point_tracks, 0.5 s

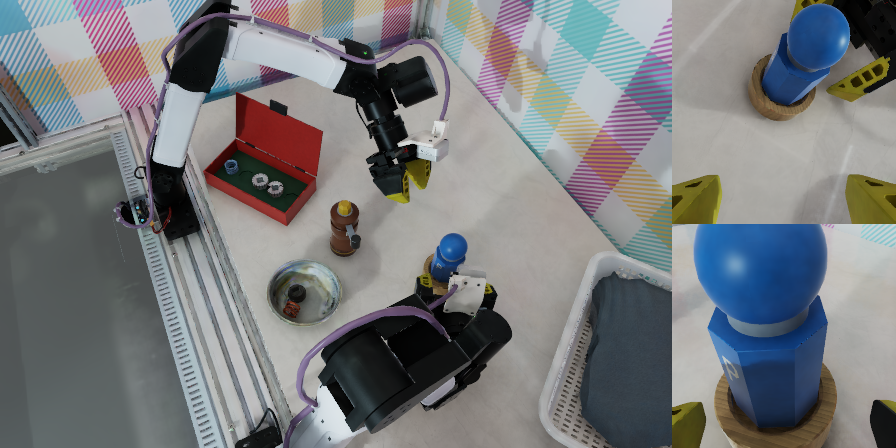R 206 104 904, 11 -64 76, 99 11 -5, 78. L 136 -60 910, 40 89 24, -58 44 -68, 58. Camera 865, 0 -56 -83
0: (456.9, 336.9, 0.813)
1: (424.1, 279.3, 0.907)
2: (479.7, 285.5, 0.902)
10: (387.3, 127.8, 0.881)
11: (401.6, 199.3, 0.883)
12: (422.6, 181.9, 0.937)

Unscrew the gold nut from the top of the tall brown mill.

0: (456.9, 348.9, 0.784)
1: (421.1, 288.7, 0.877)
2: (479.4, 293.3, 0.873)
10: (387.3, 127.8, 0.881)
11: (401.5, 199.5, 0.883)
12: (422.6, 181.8, 0.937)
